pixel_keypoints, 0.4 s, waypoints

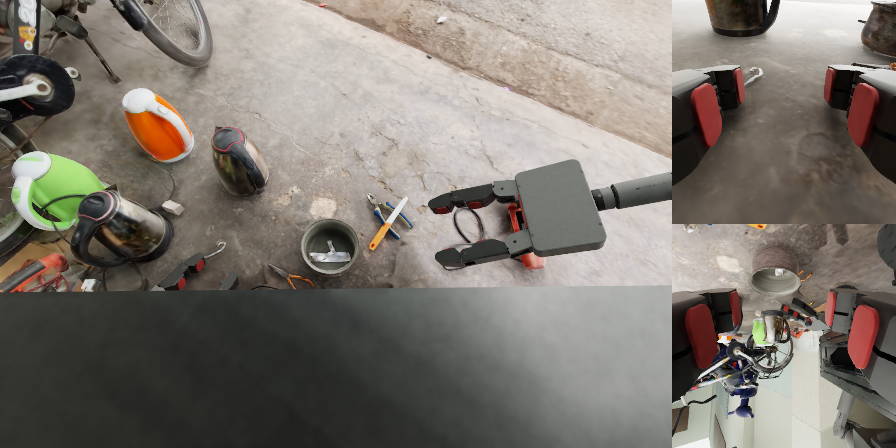R 241 18 743, -85 22 48, 0 91 -42, 106. L -351 134 936, 47 -59 66, 86 46 -20, 106. Base. Camera 938, 0 -41 -91

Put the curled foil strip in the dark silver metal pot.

R659494499600475500607550500 L348612500397583500364552502 B500500500
